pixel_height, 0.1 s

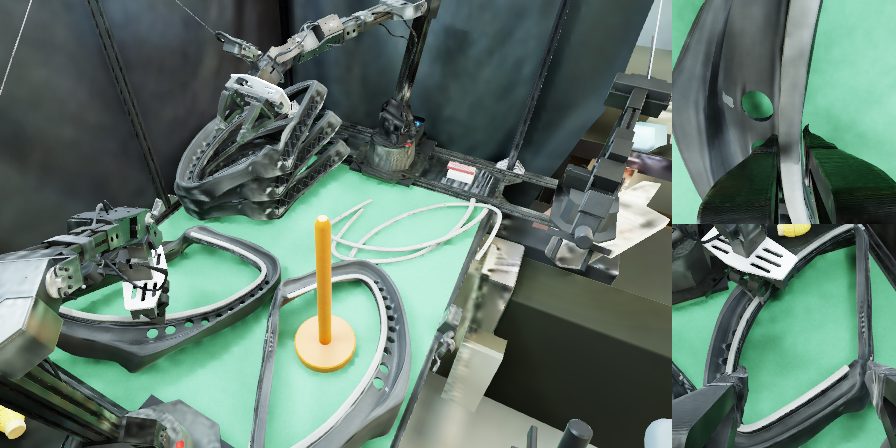R -200 420 709, -55 42 -72, -75 11 65, 59. L -317 648 446, -10 99 -10, -24 8 97, 11. Camera 723, 0 68 73, 100 -1 0

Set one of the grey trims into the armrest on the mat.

R230134301501500499497 L161317075500500500489
